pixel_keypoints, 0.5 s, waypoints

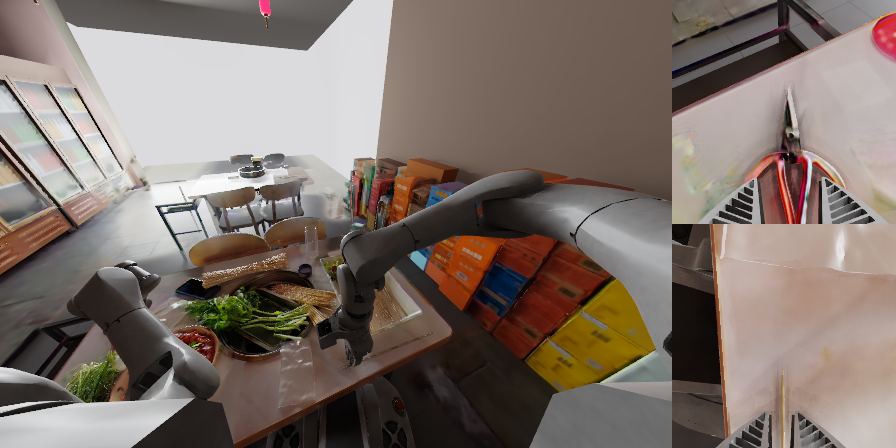R 45 399 554, 0 86 51, -31 -48 82, 13. L -695 338 614, -62 61 50, 18 -50 84, 37. Base. Camera 664, 0 -86 -51

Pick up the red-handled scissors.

R517667503518713497513690510 L292632503297642497282662511 B500500500
